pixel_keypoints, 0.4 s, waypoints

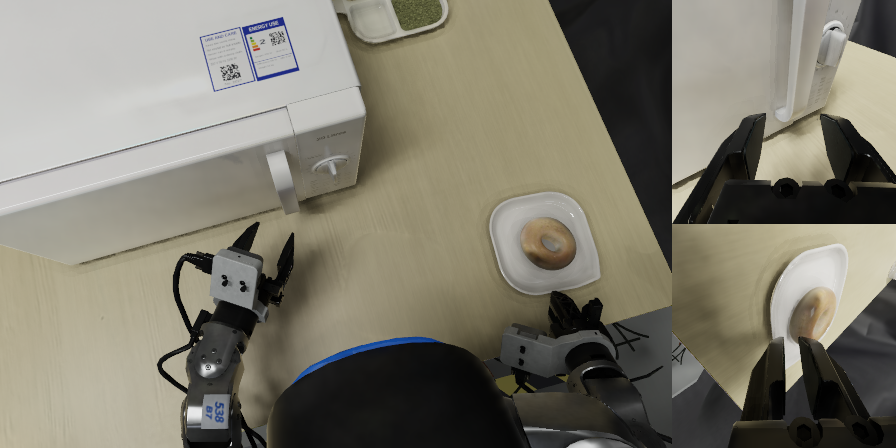R 293 103 650, 4 -49 87, -10 -87 -49, 11. L -79 15 607, 31 -81 49, 95 29 -10, 43. Camera 708, 0 -25 -97

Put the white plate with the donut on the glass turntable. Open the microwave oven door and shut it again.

R752718508715632508718601505 L403643502464521499420500498
